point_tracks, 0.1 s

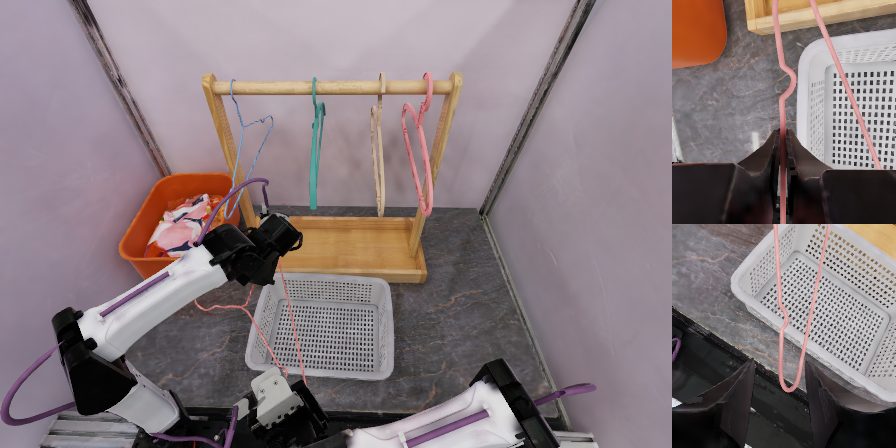R -82 304 548, -37 -33 87, 86 -48 18, 41. L -184 115 737, -17 6 98, 95 28 15, 5. Camera 849, -2 -68 -73
0: (309.7, 466.2, 0.444)
1: (273.6, 407.9, 0.543)
2: (304.3, 387.5, 0.554)
10: (253.2, 278.5, 0.619)
11: (263.0, 274.1, 0.739)
12: (252.7, 271.3, 0.735)

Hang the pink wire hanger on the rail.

0: (308.8, 471.4, 0.440)
1: (273.3, 409.5, 0.538)
2: (303.6, 388.5, 0.546)
10: (253.2, 278.5, 0.619)
11: (262.0, 273.8, 0.738)
12: (253.7, 271.6, 0.736)
